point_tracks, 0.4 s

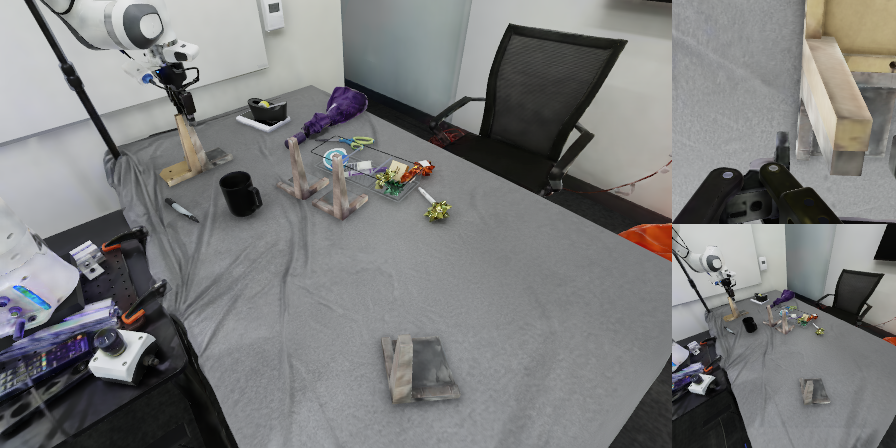R -443 -313 1021, 3 72 69, -65 -51 56, 62. Camera 611, -6 -73 -68
0: (172.9, 78.4, 0.938)
1: (193.2, 124.0, 0.998)
2: (181.9, 114.7, 1.044)

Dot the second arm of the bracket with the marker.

0: (160.1, 68.9, 0.911)
1: (184.4, 115.7, 0.967)
2: (170.2, 109.6, 1.011)
